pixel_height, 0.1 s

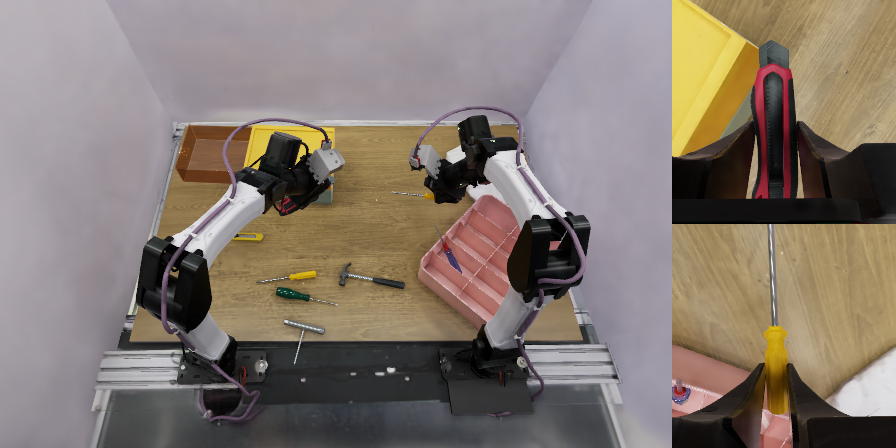R 259 825 557, -45 86 24, 28 -12 95, 17. L -57 795 552, 53 68 51, 52 21 -83, 33. Camera 961, 0 87 50, 100 0 0

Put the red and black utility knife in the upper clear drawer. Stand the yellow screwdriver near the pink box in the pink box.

R459203155494513488483 L298177192508495498467
